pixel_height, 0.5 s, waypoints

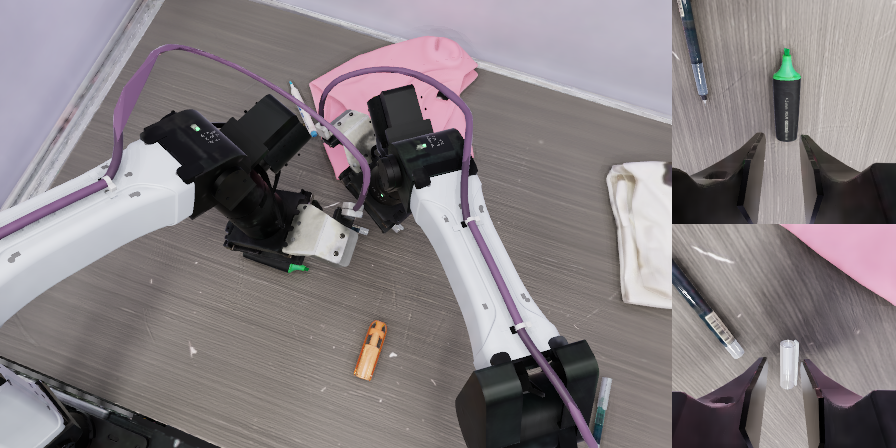R 68 713 281, -23 94 26, 74 -1 68, 27. L -87 653 215, 33 94 -10, -32 1 -95, 26. Camera 740, 0 94 34, 100 1 0

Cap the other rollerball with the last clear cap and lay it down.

R384216016498500499501 L273242087500500500499
